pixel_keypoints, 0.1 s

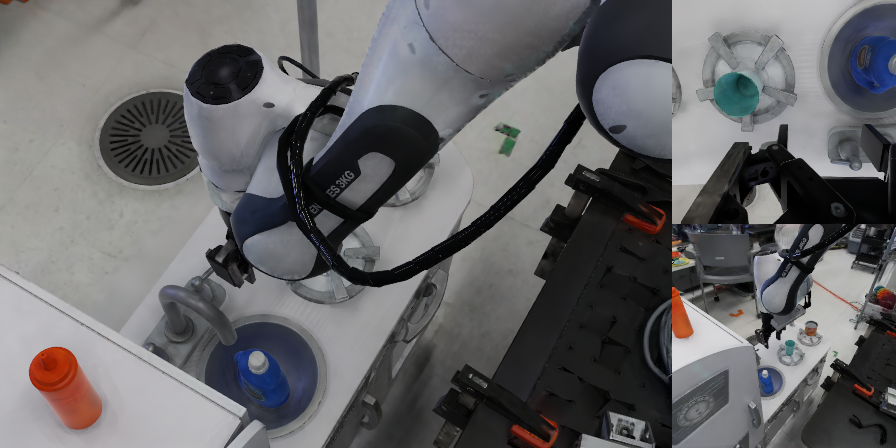R -85 36 1086, 3 49 87, -55 73 -39, 65. Camera 1103, 0 -47 -88

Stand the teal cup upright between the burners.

R471409510493454508456527509
